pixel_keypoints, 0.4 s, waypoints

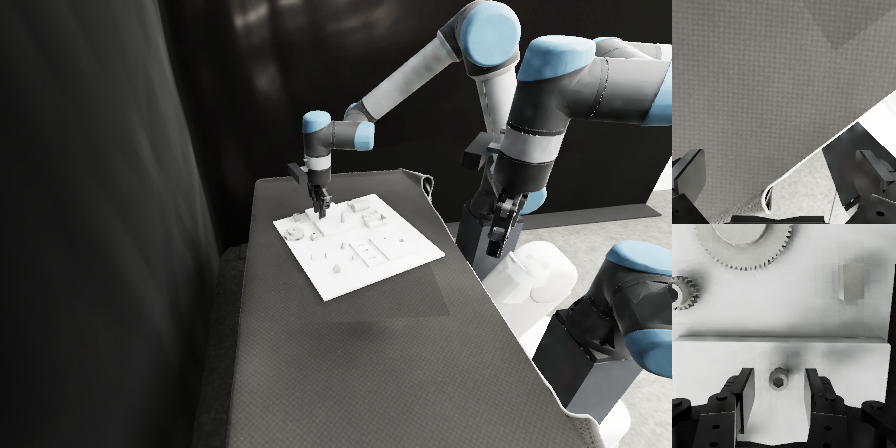R -51 -44 1176, 1 82 57, -45 -51 73, 30. L 277 23 631, 1 82 57, 54 -49 69, 85. Camera 696, -1 -82 -57

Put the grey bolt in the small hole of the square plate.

R482434507487489510481479504 L683426500
